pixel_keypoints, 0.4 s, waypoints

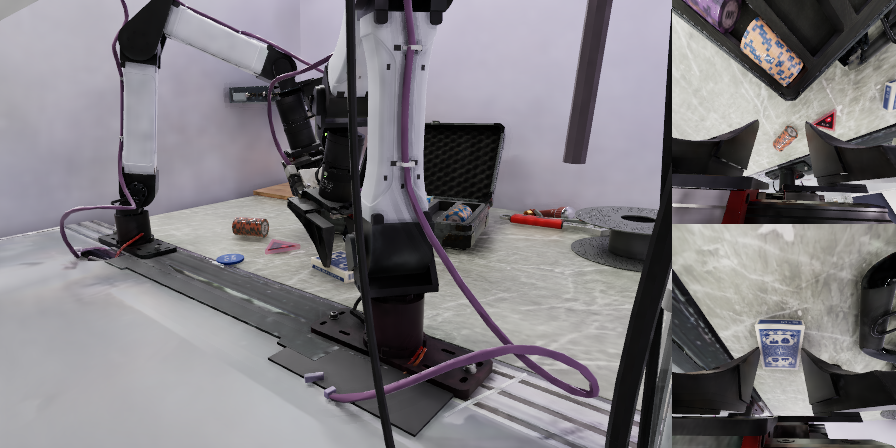R 7 48 734, -16 89 43, 77 -16 61, 64. L -75 -69 948, 28 91 30, 21 24 -95, 77. Camera 264, -1 -97 -26

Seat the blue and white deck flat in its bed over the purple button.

R523412504492520507526509498 L428369471461456493436445485
